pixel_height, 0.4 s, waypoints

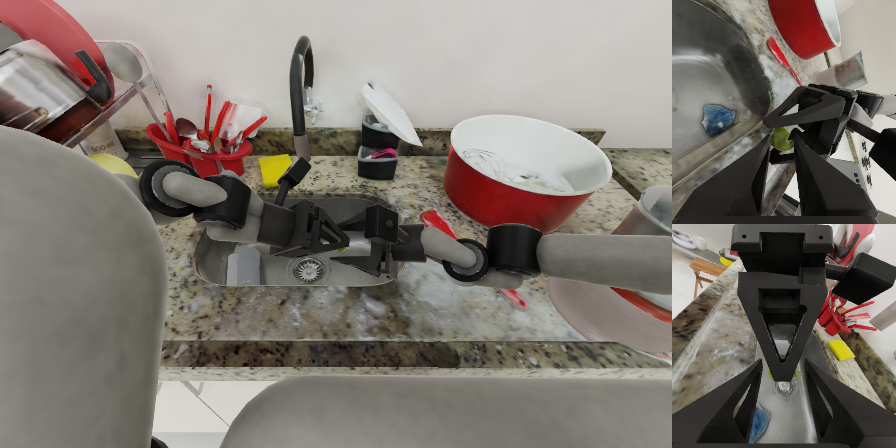R 7 369 322, -93 28 24, 9 -45 89, 49. L 4 360 317, 82 54 19, 57 -71 -41, 27. Base. Camera 476, 0 71 71, 100 0 0

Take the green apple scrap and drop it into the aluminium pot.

R339243108500500500490 L337242116500500500495 B500500500
